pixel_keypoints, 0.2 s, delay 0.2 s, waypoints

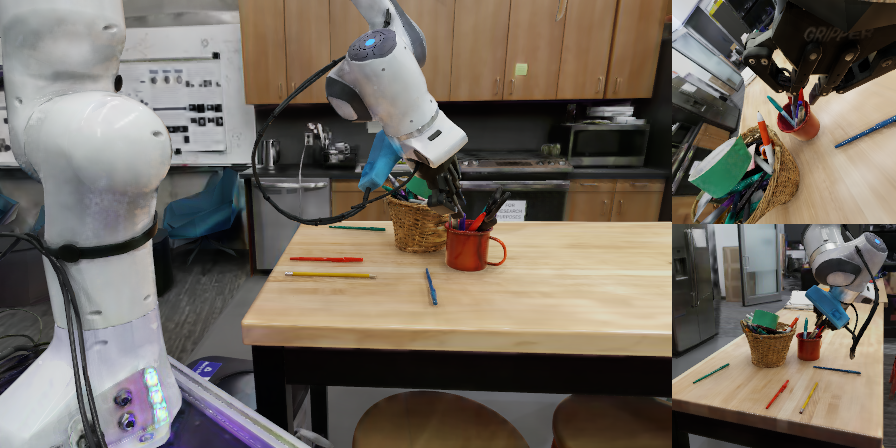R 221 -31 763, 51 62 60, -29 78 -56, 27. Camera 306, -2 -96 -26

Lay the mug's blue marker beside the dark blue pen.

R603417523628470521625502516
